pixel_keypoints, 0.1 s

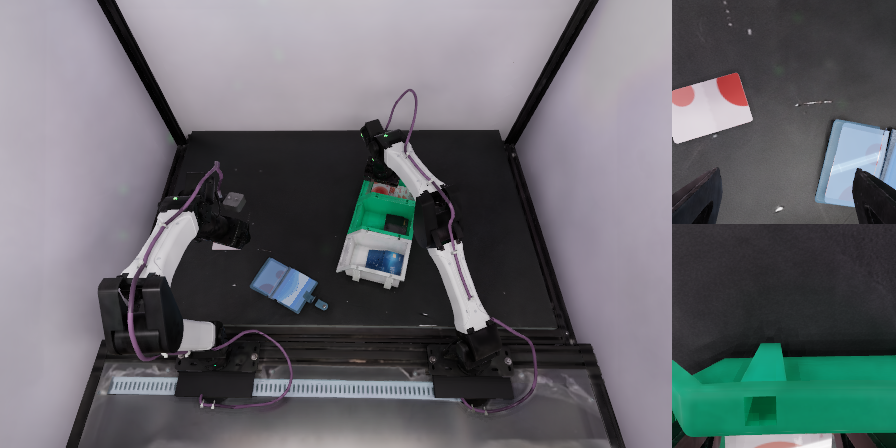R 147 -136 1156, 12 24 96, 96 24 -18, 53. L -263 31 965, 20 24 95, 95 19 -25, 66. Camera 965, -2 -51 -86

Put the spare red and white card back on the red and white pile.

R548413501537433500557440501 L376502500413523501386514499
